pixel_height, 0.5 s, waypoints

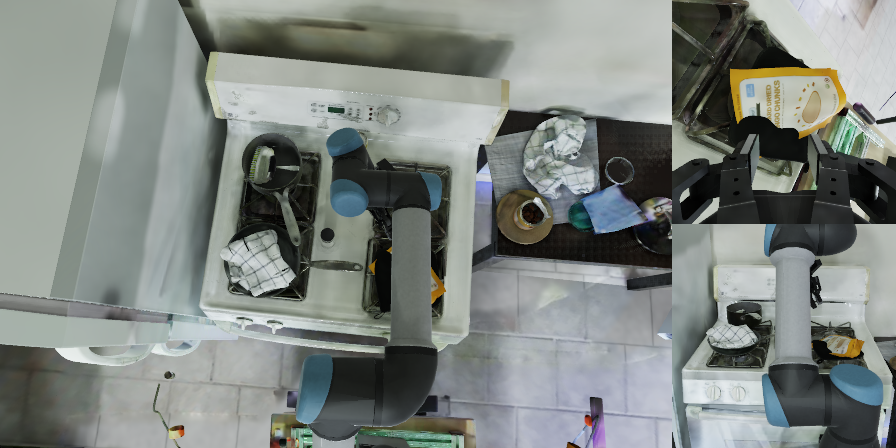R 130 1228 256, 39 78 -49, 37 -62 -70, 38. Camera 1597, 0 98 21, 100 0 0

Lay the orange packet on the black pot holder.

R387226380503500501499
